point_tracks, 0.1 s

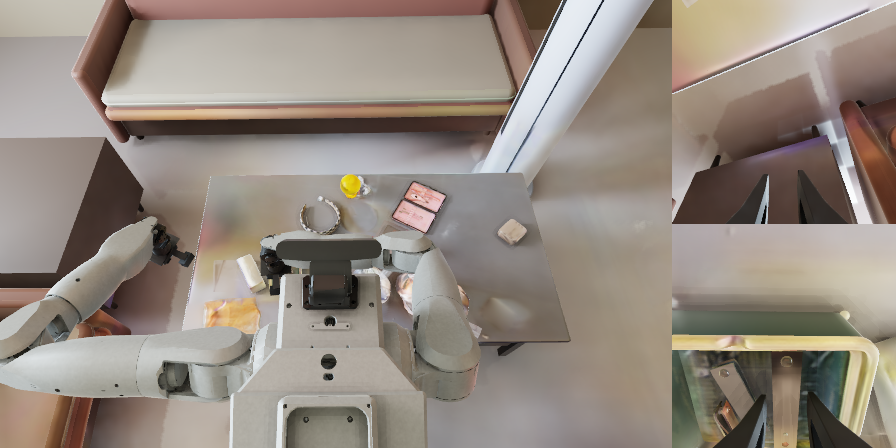R -200 183 1451, 2 51 86, -100 9 -3, 25. L -559 112 1366, -14 44 89, -38 80 -46, 18. Camera 1382, -1 -50 -86
0: (274.6, 261.0, 1.348)
1: (285.8, 275.1, 1.451)
2: (273.1, 276.3, 1.450)
10: (159.0, 243.5, 1.259)
11: (164.5, 262.6, 1.357)
12: (171.0, 253.1, 1.374)

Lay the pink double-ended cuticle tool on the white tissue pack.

0: (282.0, 253.5, 1.323)
1: (292.7, 268.7, 1.427)
2: (279.5, 269.3, 1.426)
10: (159.0, 243.5, 1.259)
11: (164.6, 262.6, 1.357)
12: (171.0, 253.1, 1.374)
